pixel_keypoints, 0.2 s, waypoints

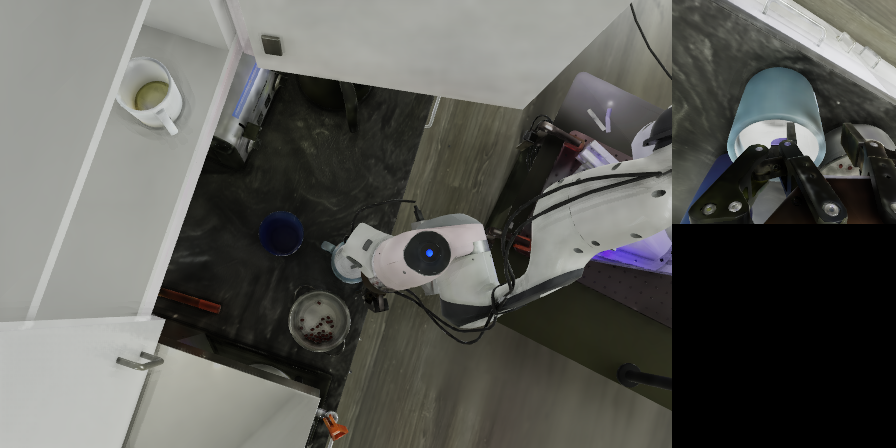R 46 107 1387, -28 16 95, 19 98 -11, 46. Camera 1462, 1 -12 -99

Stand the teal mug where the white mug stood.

R542575503518561503524605503
